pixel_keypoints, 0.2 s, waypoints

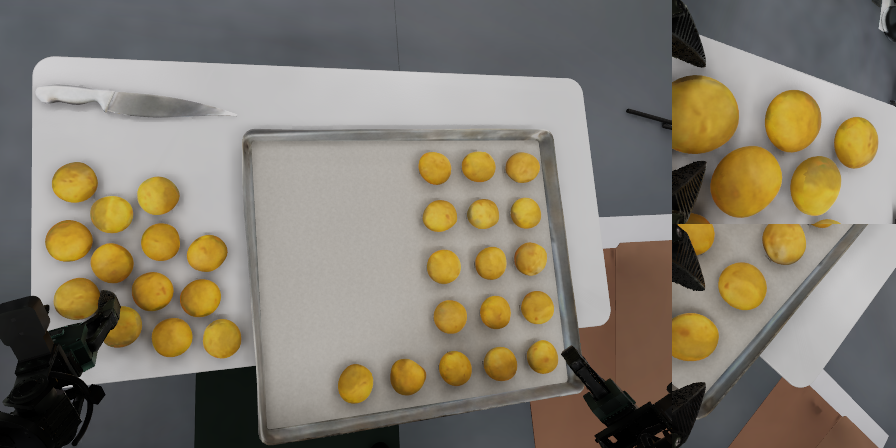R 476 268 838, 14 -25 96, 70 71 8, 83. L -449 127 750, -34 -44 83, 93 -25 25, 84. Camera 857, 23 -11 -97

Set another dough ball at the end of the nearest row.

R773765500726678500762735500 L232676507270597503217619510
